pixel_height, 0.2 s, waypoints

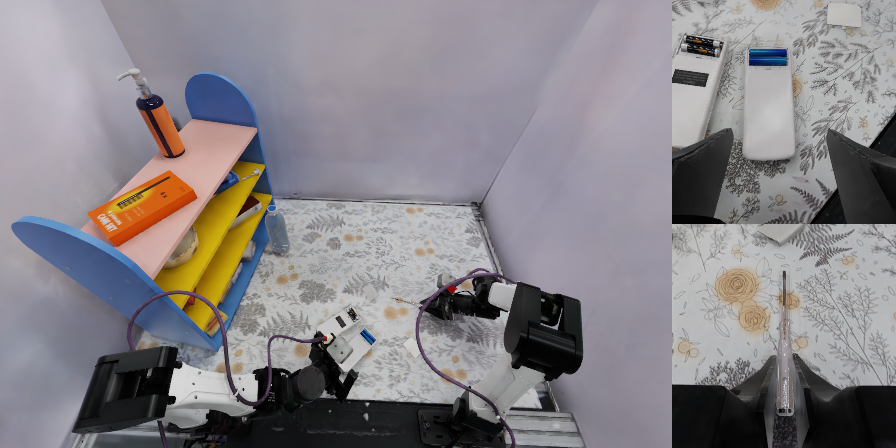R 278 831 372, -88 36 32, 33 -2 94, 12. L 35 794 203, 71 39 59, 66 -8 -75, 78. Camera 859, 1 77 64, 100 -1 0

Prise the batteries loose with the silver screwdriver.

R421305021501500506488 L351354084491499507495
